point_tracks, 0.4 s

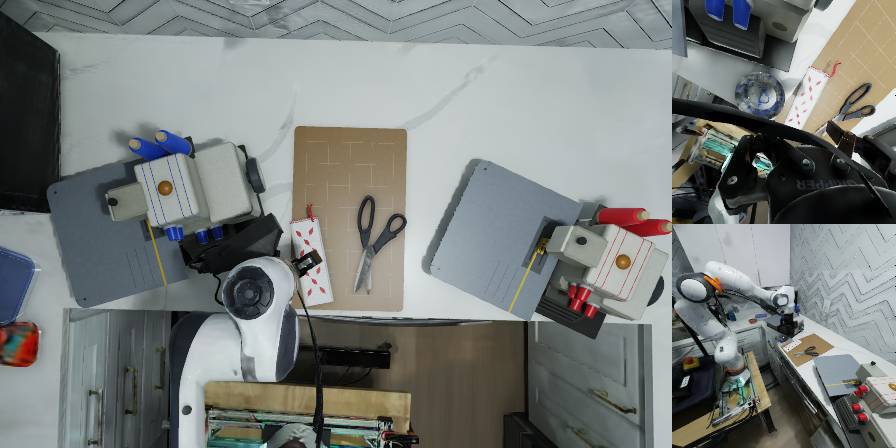R -93 101 1000, 6 3 100, 85 -53 -4, 88. Camera 1147, 0 -3 -100
0: (278.6, 279.5, 0.880)
1: (266.5, 288.5, 1.002)
2: (312.3, 260.3, 0.997)

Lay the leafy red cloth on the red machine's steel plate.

0: (303.8, 262.1, 0.899)
1: (281.5, 264.6, 1.019)
2: (333.5, 254.1, 1.019)
